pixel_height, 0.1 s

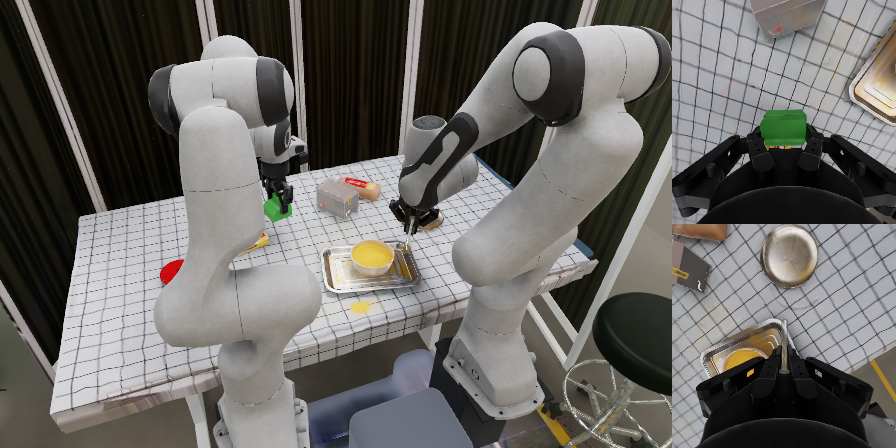R 197 771 983, 0 99 15, 95 5 -30, 8. L -167 779 1104, -2 100 -1, 61 1 -79, 58. Camera 889, 0 61 79, 100 0 0

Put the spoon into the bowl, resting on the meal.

R395229115503471498492 L262209109500506497460
